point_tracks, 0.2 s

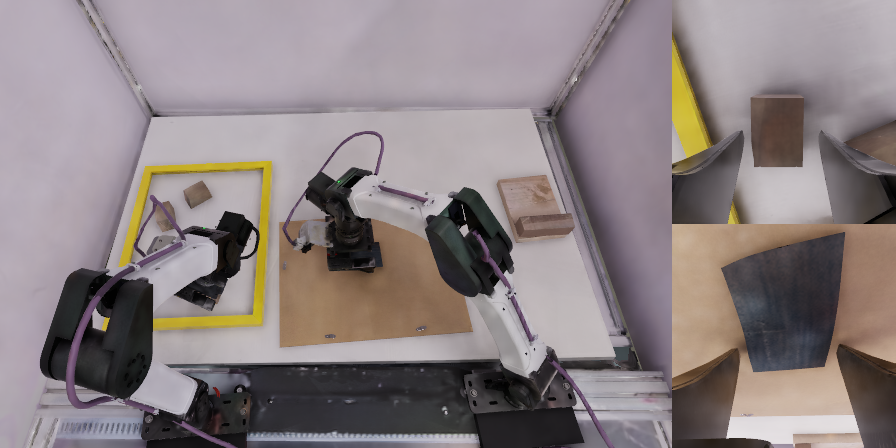R 68 66 931, 4 53 85, -7 -85 53, 81. L -285 137 881, -60 27 75, 23 -84 50, 62. Camera 856, -3 -51 -86
0: (366.9, 225.5, 0.830)
1: (367.9, 272.9, 0.905)
2: (363.2, 234.1, 0.958)
10: (227.0, 277.6, 0.791)
11: (211.9, 270.4, 0.901)
12: (197.0, 305.1, 0.860)

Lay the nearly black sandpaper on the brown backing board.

0: (368.6, 228.6, 0.834)
1: (370.2, 276.9, 0.906)
2: (365.6, 237.1, 0.963)
10: (228.8, 283.6, 0.800)
11: (214.1, 276.4, 0.911)
12: (199.0, 310.5, 0.869)
